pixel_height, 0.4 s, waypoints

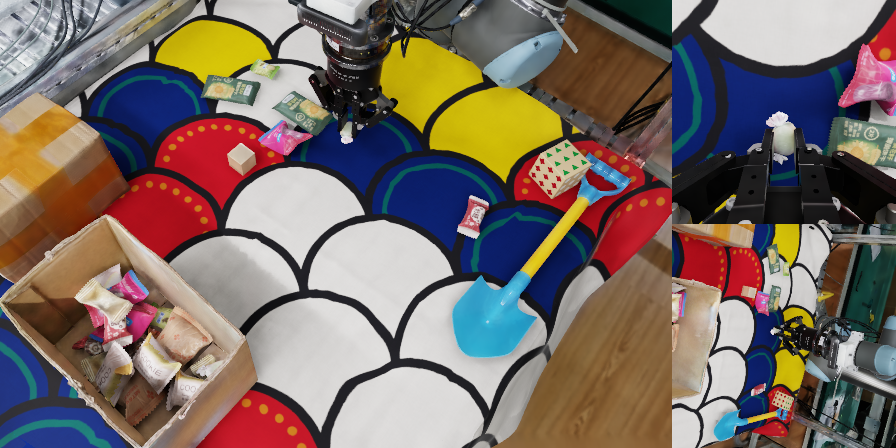R 49 688 564, 1 100 0, -88 0 47, 20. Camera 744, 4 87 49, 100 -4 0

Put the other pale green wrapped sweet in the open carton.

R349098126499500501498
